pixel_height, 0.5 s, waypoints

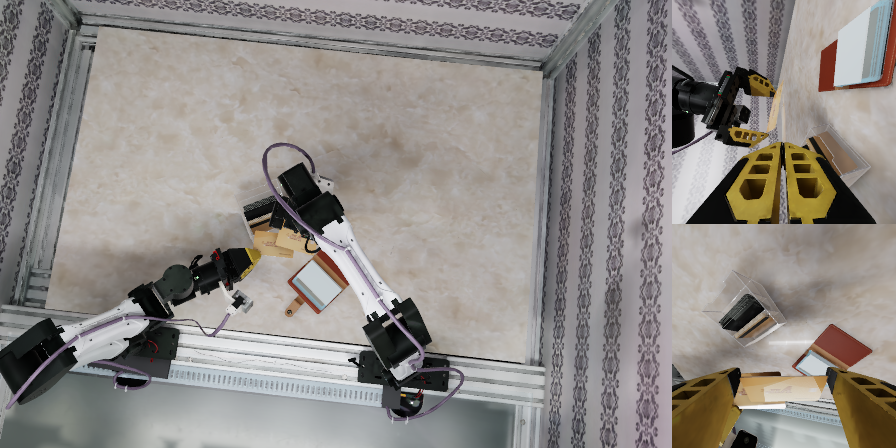R -74 1307 233, -22 97 7, 94 23 -25, 84. L -172 1310 168, 87 23 43, -16 97 -20, 1. Camera 1451, 0 98 18, 100 0 0

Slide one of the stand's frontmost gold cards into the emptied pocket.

R316228145495515493496 L251244142451489490499
